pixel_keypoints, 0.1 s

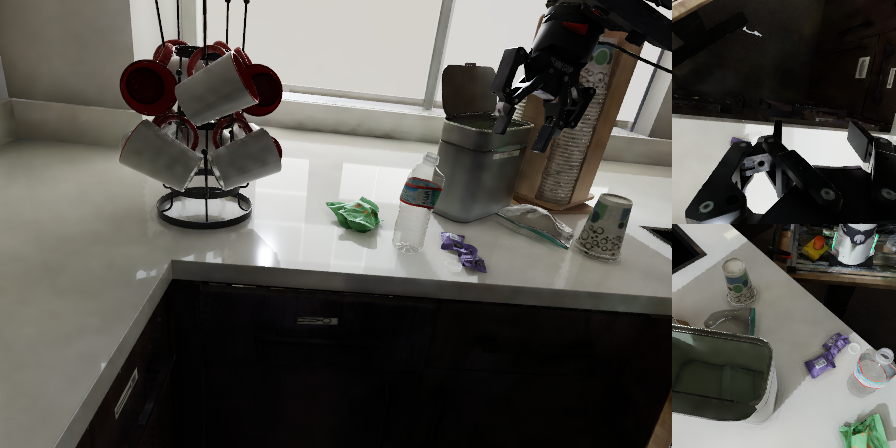R 250 -116 598, -36 91 19, -90 -29 -33, 68. Camera 385, 11 -90 -41

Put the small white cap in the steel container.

R700320631681444590638413657
